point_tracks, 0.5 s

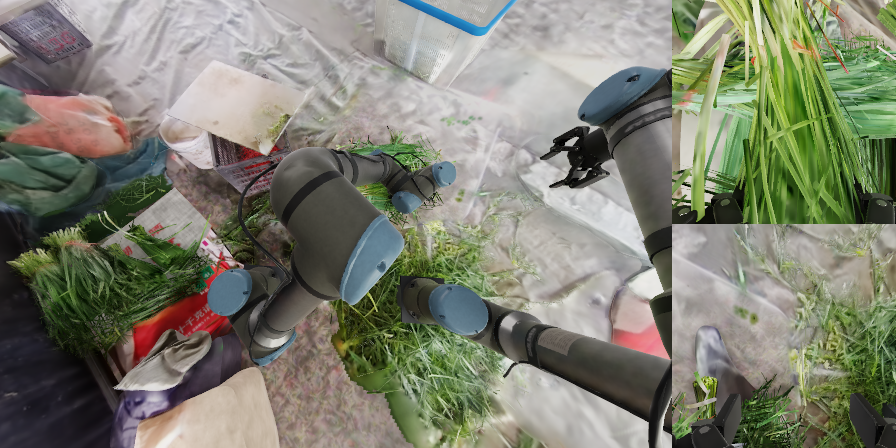R 618 -150 550, 2 27 96, -1 96 -27, 87. L 231 -160 851, -31 -5 95, 1 -100 -5, 70. Camera 946, -2 -28 -96
0: (602.6, 145.1, 0.434)
1: (542.0, 157.0, 0.565)
2: (552.9, 189.6, 0.535)
10: (404.5, 184.6, 0.737)
11: (387.3, 178.5, 0.848)
12: (386.9, 198.6, 0.853)

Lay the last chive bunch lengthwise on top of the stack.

0: (602.5, 145.0, 0.434)
1: (542.0, 156.9, 0.565)
2: (552.9, 189.6, 0.535)
10: (404.0, 185.3, 0.742)
11: (386.8, 183.6, 0.854)
12: (386.6, 194.9, 0.857)
